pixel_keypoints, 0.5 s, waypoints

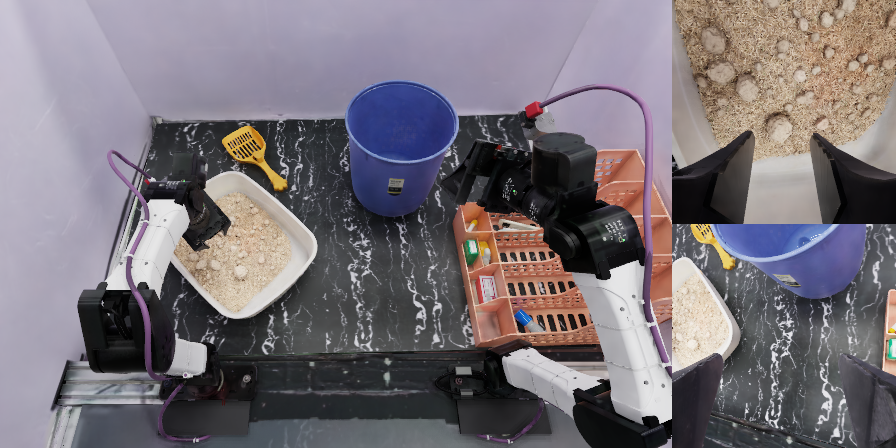R 225 -68 733, -31 -45 84, 92 8 38, 86. L -273 28 964, -15 19 97, 74 -63 23, 40. Camera 972, -1 -51 -86

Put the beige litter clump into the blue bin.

R679486500 L369522555381536545365559539
